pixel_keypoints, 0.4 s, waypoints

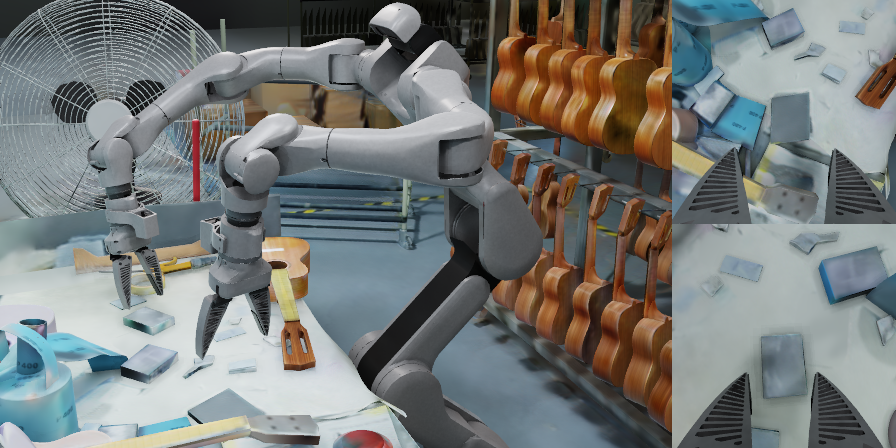R -445 167 1837, 16 96 22, -63 27 -73, 83. L -178 201 1379, -12 88 46, 76 -22 61, 118. Base. Camera 853, 0 -94 -34

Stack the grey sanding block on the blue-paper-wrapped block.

R295540499325601501288626496 L404589502432658502366695502 B500500500
